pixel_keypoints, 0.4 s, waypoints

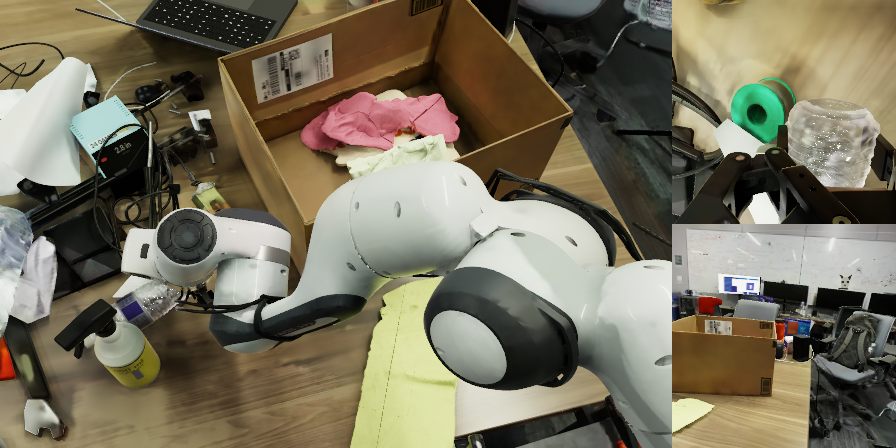R -258 94 1054, -24 22 95, 59 81 -4, 59. Camera 996, 0 -51 -86

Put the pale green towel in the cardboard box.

R350567492348570494359599493
